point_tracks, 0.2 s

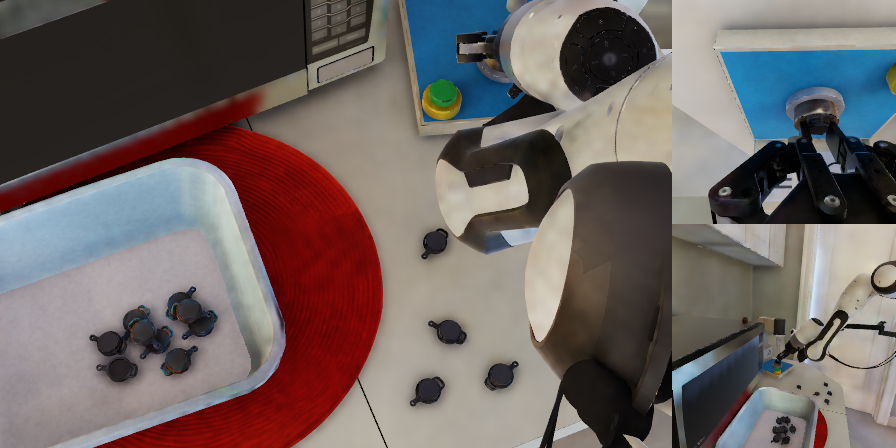R 177 -186 1110, -5 -20 98, -100 7 -3, 22. Camera 954, 0 -47 -88
0: (536.7, 46.2, 0.993)
1: (530.5, 40.4, 1.111)
2: (489.7, 42.8, 1.110)

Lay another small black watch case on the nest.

0: (536.3, 43.5, 0.996)
1: (524.1, 37.4, 1.114)
2: (493.3, 39.5, 1.113)
